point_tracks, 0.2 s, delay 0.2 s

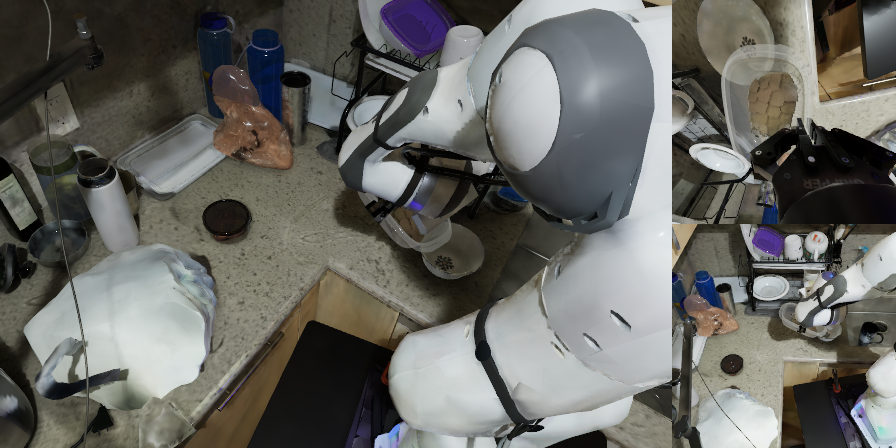R 93 -18 946, -23 43 87, -76 49 -44, 14. Camera 855, 9 -65 -76
0: (403.1, 185.2, 0.841)
1: (387.9, 211.0, 0.953)
2: (376.0, 218.9, 0.939)

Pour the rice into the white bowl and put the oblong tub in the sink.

0: (403.1, 185.2, 0.839)
1: (385.5, 212.4, 0.949)
2: (378.4, 217.2, 0.940)
